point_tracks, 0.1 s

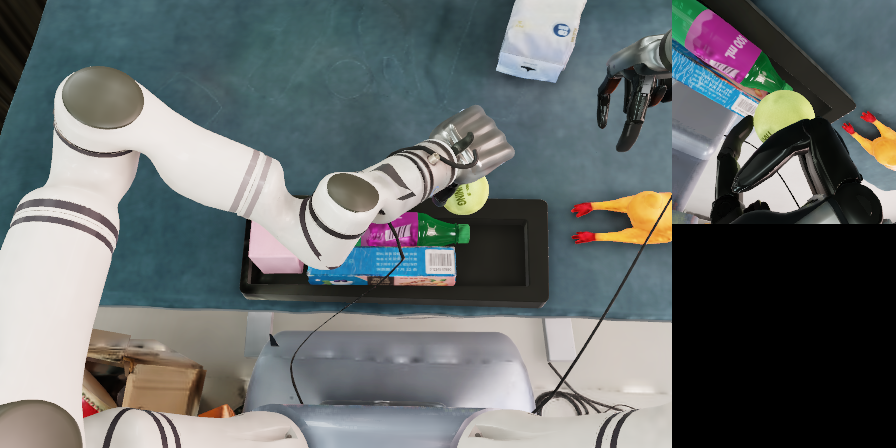R 365 -120 759, -37 77 52, 9 -53 84, 70, tips -20 81 132, -31 141 143, -31 76 88, -43 83 71, -60 84 59. L 169 -53 775, 19 60 77, 81 -55 23, 64, tips 28 83 128, 48 137 141, 41 79 87, 54 83 72, 65 80 56. Camera 835, -9 -43 -90
0: (676.0, 47.9, 0.696)
1: (625.9, 147.1, 0.721)
2: (603.9, 119.9, 0.796)
3: (-0.020, 0.081, 0.132)
4: (-0.031, 0.141, 0.143)
5: (-0.031, 0.076, 0.088)
6: (-0.043, 0.083, 0.071)
7: (-0.060, 0.084, 0.059)
10: (459.8, 117.6, 0.682)
11: (485.4, 168.0, 0.784)
12: (437.8, 201.4, 0.765)
13: (0.028, 0.083, 0.128)
14: (0.048, 0.137, 0.141)
15: (0.041, 0.079, 0.087)
16: (0.054, 0.083, 0.072)
17: (0.065, 0.080, 0.056)

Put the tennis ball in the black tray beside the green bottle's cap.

0: (675.9, 48.2, 0.696)
1: (626.7, 148.4, 0.718)
2: (603.2, 119.3, 0.799)
4: (-0.031, 0.140, 0.143)
10: (486.4, 151.6, 0.695)
11: (500.8, 208.9, 0.787)
12: (477.4, 222.8, 0.781)
